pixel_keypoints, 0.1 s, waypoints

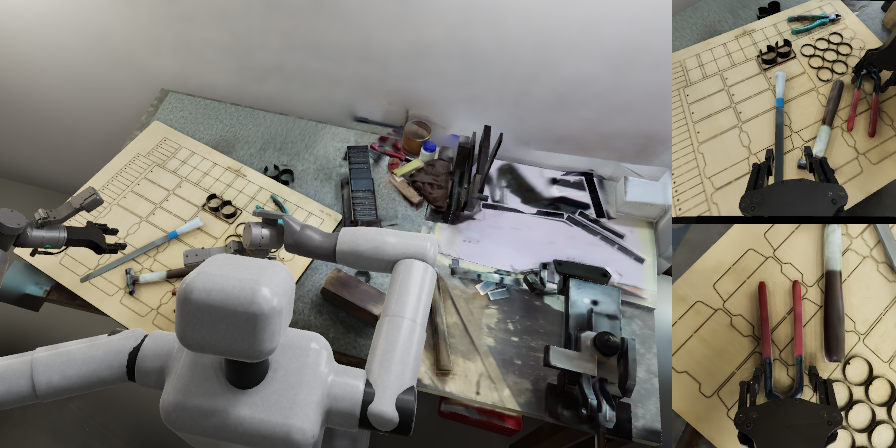R -275 161 1275, -48 53 70, -20 -85 49, 64. L -524 36 1232, 54 8 84, 59 68 -44, 43. Camera 1194, 0 -54 -84

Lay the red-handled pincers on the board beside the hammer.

R405555482389616482386565485 L235518500289538499277508501
